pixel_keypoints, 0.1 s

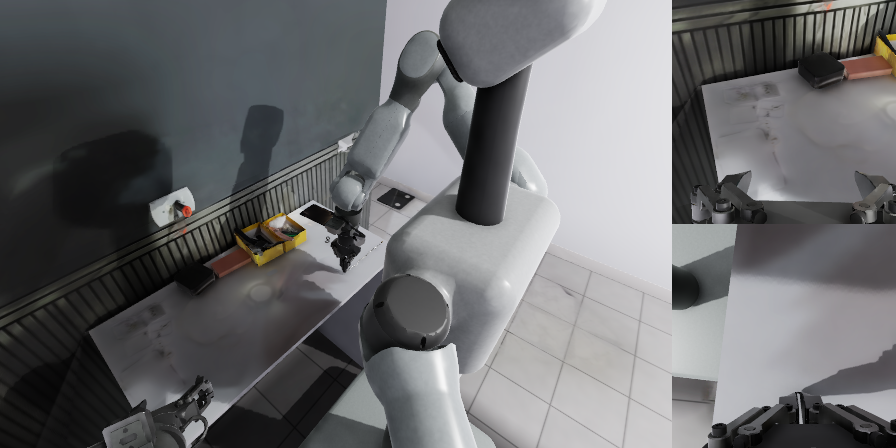R 29 150 1060, -1 78 63, -84 -35 42, 6. L -287 292 577, -35 2 94, 89 -31 34, 89. Camera 796, 1 -78 -63

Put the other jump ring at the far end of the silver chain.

R510528500514572498504566502
